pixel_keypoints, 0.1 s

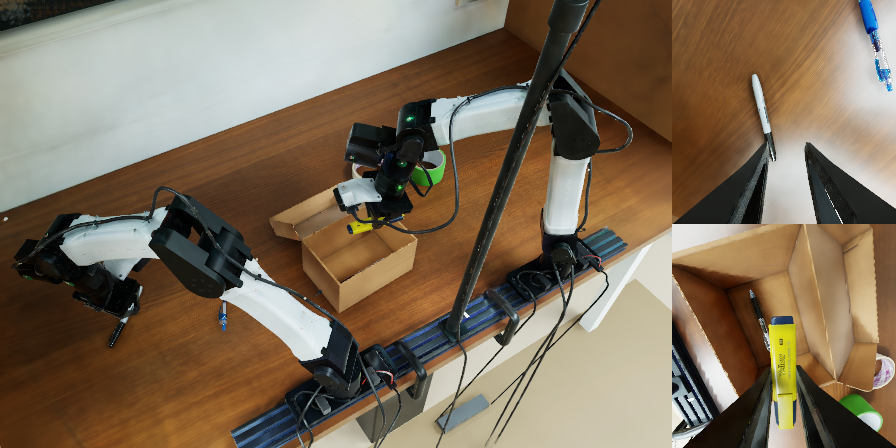R 78 -9 1192, -21 63 75, -29 -77 56, 23. L -391 153 1130, 12 46 88, 93 25 -26, 35. Camera 1045, 0 -64 -77

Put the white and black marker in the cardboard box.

R551426491534497494529485482 L255592497297631500272619498
